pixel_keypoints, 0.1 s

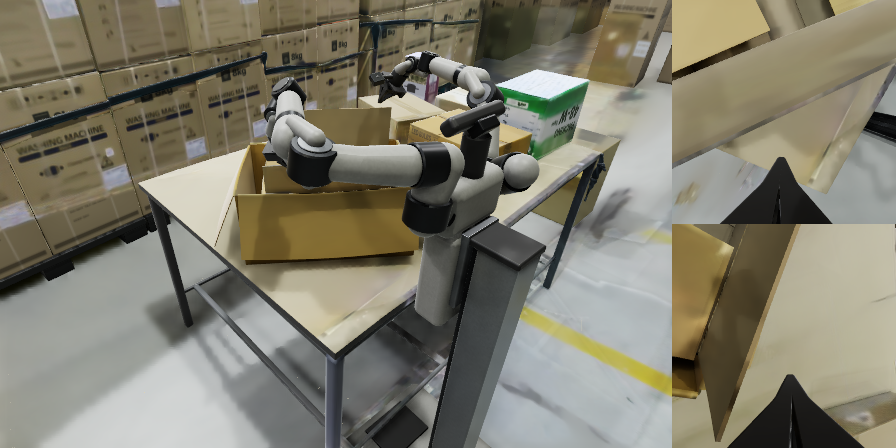R 167 -460 1604, -48 56 68, -41 -83 39, 0. L -111 -150 1173, 28 64 72, 93 1 -37, 0. Camera 910, 0 -83 -56

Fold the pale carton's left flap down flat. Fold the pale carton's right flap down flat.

R562282505545321506543316506 L444373506464424504457425504
